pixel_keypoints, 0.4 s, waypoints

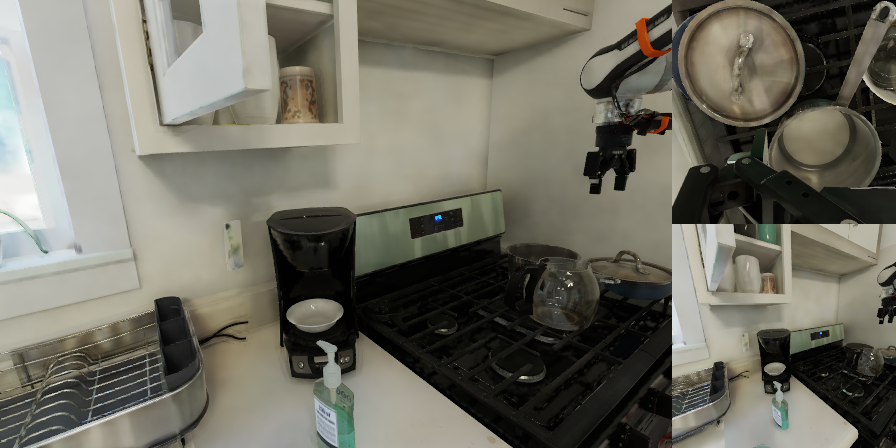R 685 -79 824, 6 98 21, -94 12 -32, 88. Camera 465, -4 -97 -23

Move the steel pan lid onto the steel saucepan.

R771367563777433563751437563
